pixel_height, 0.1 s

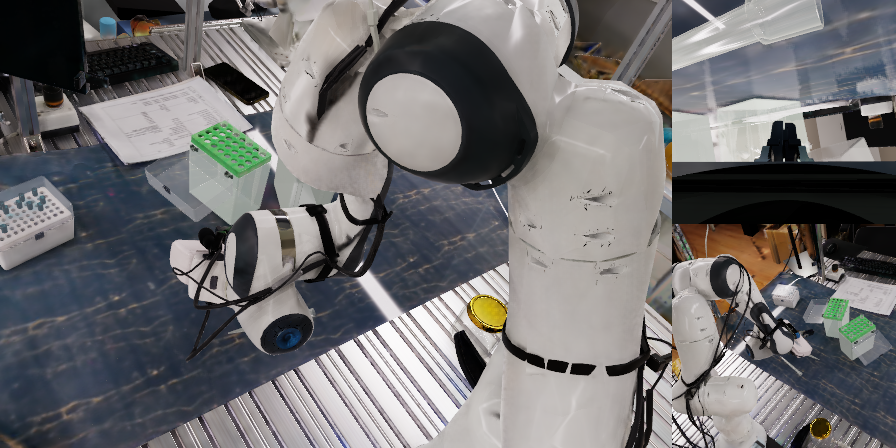R -30 726 676, -32 40 86, -95 -15 -28, 0. Camera 774, 16 69 71, 97 -23 0

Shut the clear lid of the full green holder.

R209223049500500500500
